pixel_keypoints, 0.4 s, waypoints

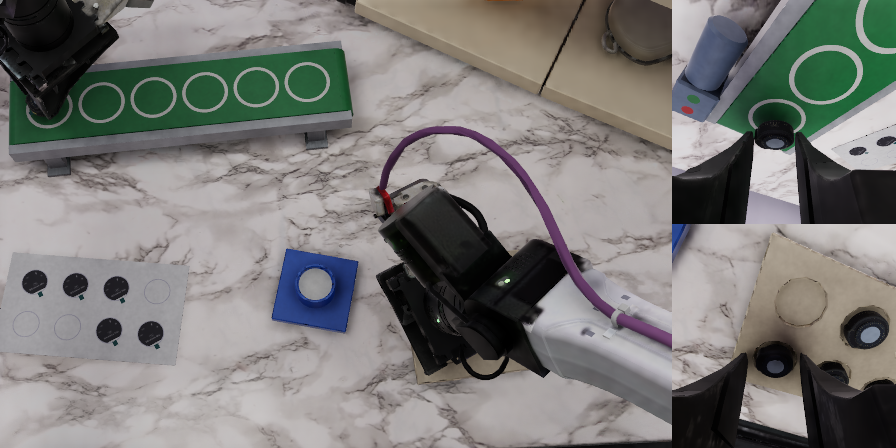R 106 106 844, -16 7 98, 87 -46 18, 44. L -296 -134 877, 0 30 95, 70 68 -22, 30. Camera 853, 1 -35 -94

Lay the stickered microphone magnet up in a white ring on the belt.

R649672500592674503625647497 L170216506236343501191272508
